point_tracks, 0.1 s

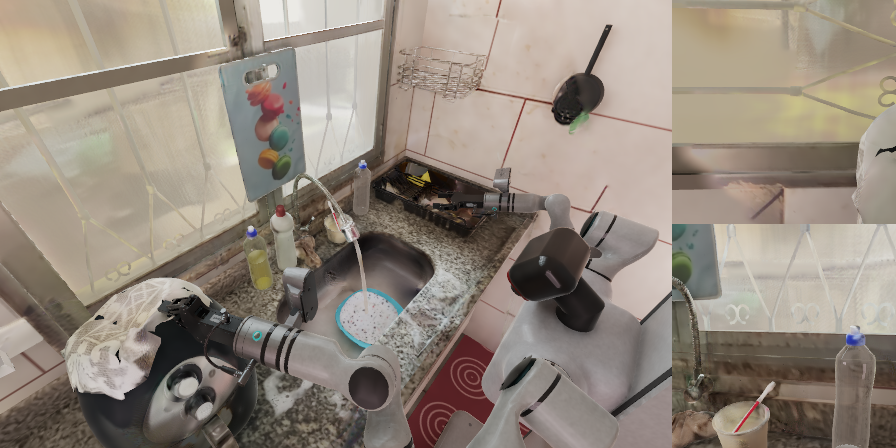R 344 -78 1078, -86 -7 51, 46 -55 70, 64. L -254 132 498, -94 -18 29, 4 78 62, 8. Camera 819, 0 -77 -63
0: (479.4, 201.6, 1.017)
1: (437.0, 207.1, 1.049)
2: (443.0, 194.3, 1.108)
10: (236.3, 332.1, 0.463)
11: (172.8, 315.8, 0.507)
12: (166.1, 304.4, 0.489)

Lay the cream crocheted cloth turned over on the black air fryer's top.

10: (240.5, 336.2, 0.463)
11: (175.3, 318.6, 0.504)
12: (170.6, 310.6, 0.491)
